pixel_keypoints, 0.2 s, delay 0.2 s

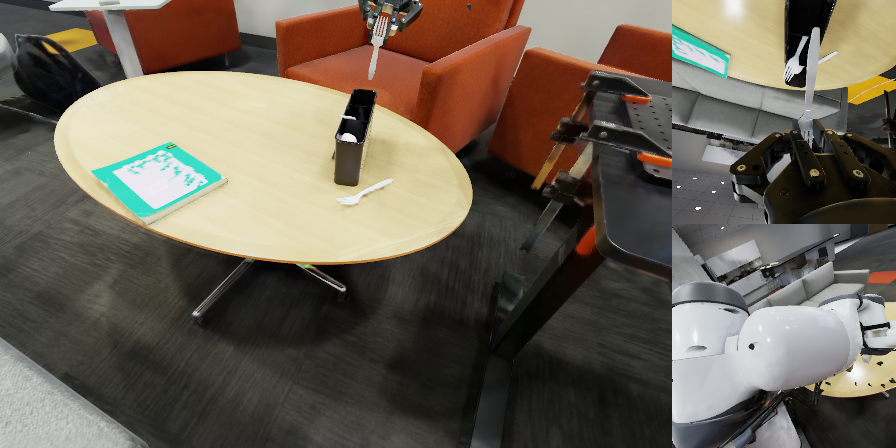R 85 -371 644, -29 95 -13, 95 30 1, 24. Camera 443, 2 -72 -70

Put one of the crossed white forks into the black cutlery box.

R549155530527223523537227521
